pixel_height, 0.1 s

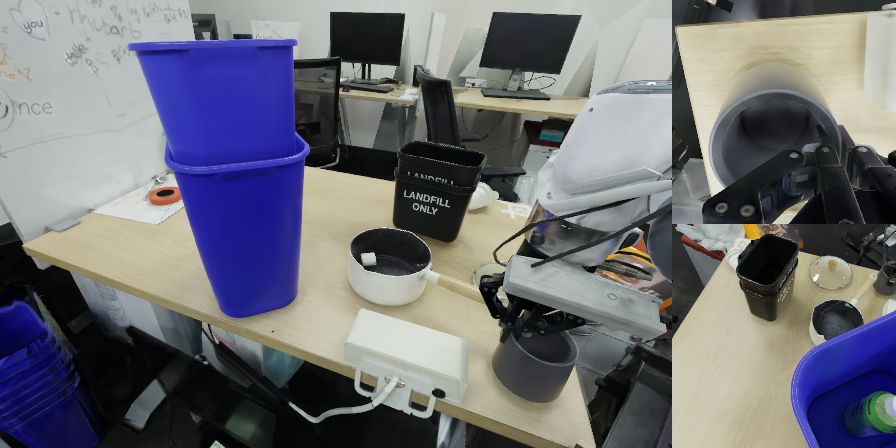R 264 385 319, -5 100 2, -90 -5 44, 9. Camera 465, 1 53 85, 100 -2 0

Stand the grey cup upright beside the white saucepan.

R511335081500500499491
